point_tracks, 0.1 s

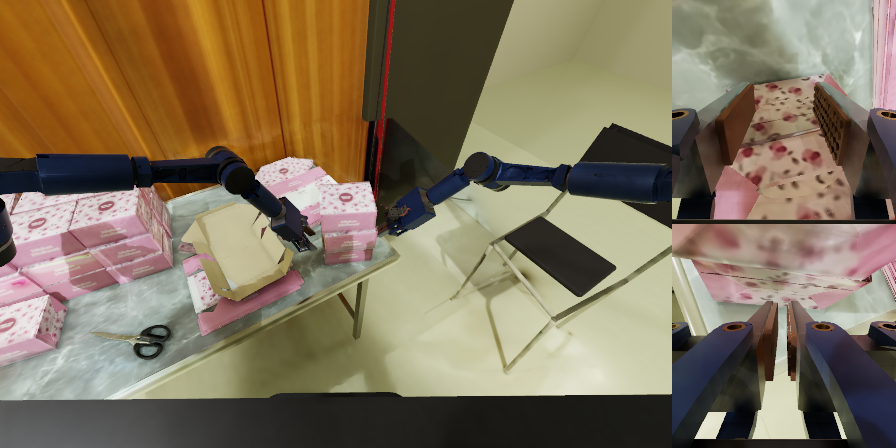R 133 24 867, -55 46 70, -13 -87 47, 6. L -72 48 842, 37 42 83, -11 -87 48, 40. Base. Camera 720, 0 -68 -73
0: (409.8, 212.4, 0.783)
1: (381.4, 235.8, 0.861)
2: (379.6, 228.2, 0.873)
10: (290.7, 223.1, 0.742)
11: (310.5, 231.4, 0.856)
12: (312.0, 249.8, 0.828)
base: (0.000, 0.000, 0.000)

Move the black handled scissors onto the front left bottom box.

0: (417.8, 203.5, 0.750)
1: (387.5, 228.4, 0.828)
2: (385.7, 221.1, 0.840)
10: (285.2, 213.2, 0.710)
11: (306.5, 223.8, 0.824)
12: (307.0, 243.3, 0.794)
